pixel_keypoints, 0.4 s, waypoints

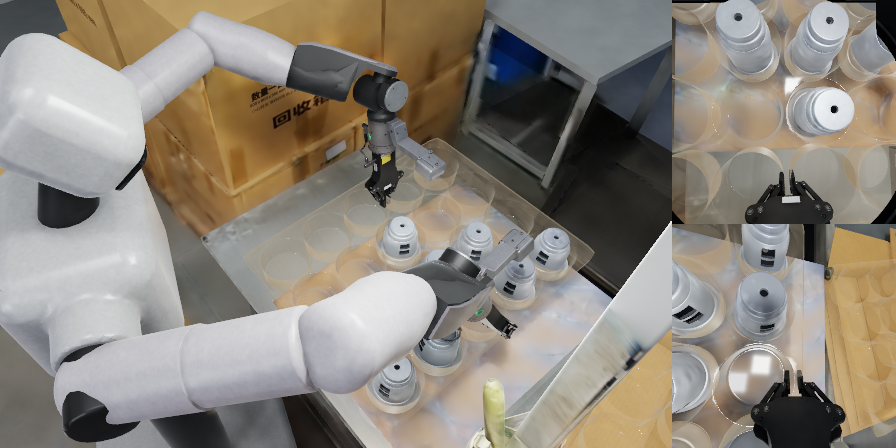R 299 192 992, 50 45 74, 62 41 -67, 10. L 108 -51 1200, 8 75 65, -77 46 -43, 7. Camera 1045, 0 -63 -78

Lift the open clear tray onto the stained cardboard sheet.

R651632491667663486676672492 L552403492551475494557469491
